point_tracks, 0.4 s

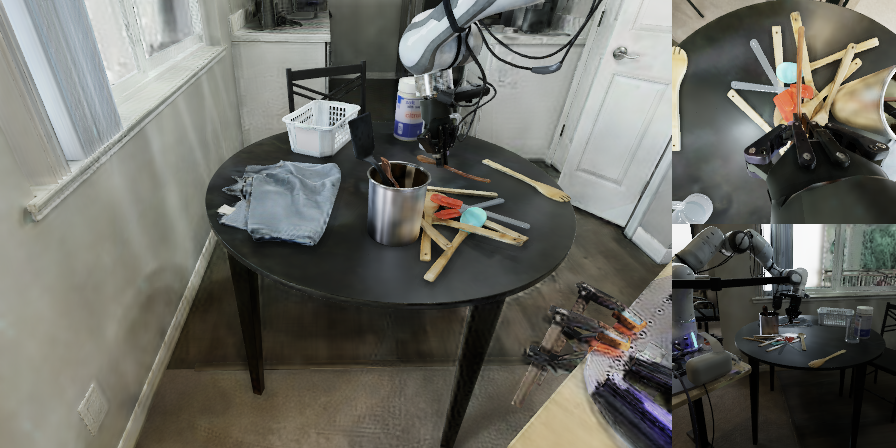R 272 -159 998, 19 93 31, -81 33 -49, 10. Camera 551, 1 -83 -56
0: (436.6, 114.7, 0.961)
1: (445.5, 160.8, 1.005)
2: (437.7, 163.7, 0.990)

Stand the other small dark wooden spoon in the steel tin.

0: (439.2, 109.9, 0.951)
1: (444.3, 157.4, 0.997)
2: (439.2, 159.1, 0.987)
